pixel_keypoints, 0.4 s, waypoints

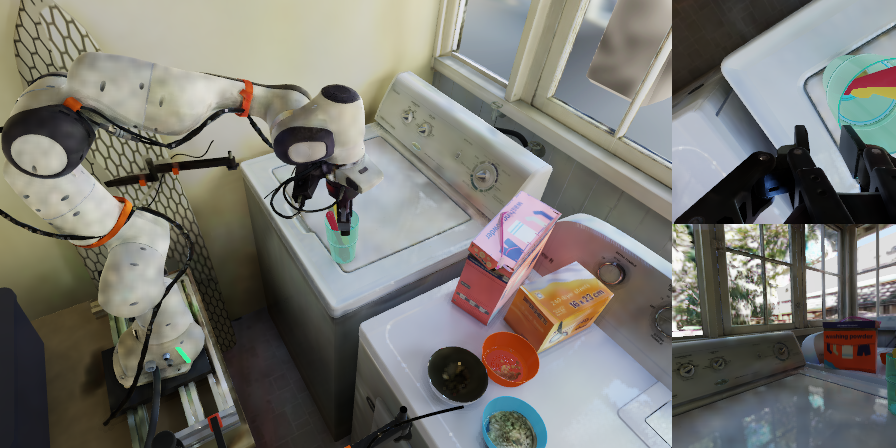R 22 5 1023, 4 69 72, 5 -72 69, 30. Camera 899, 0 -72 -70

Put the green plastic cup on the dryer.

R503445512505513513506486515
